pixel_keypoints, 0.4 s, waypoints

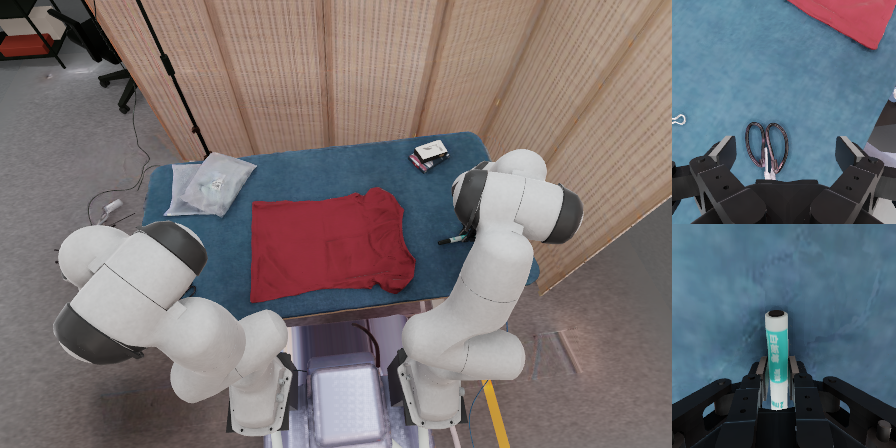R 465 42 1300, -20 54 82, 23 84 -49, 17. L -497 183 1113, 33 28 90, 61 66 -43, 85. Camera 1167, -1 -51 -86

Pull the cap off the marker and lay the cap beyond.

R650474451630501451632508457 L321567502358599498344558503
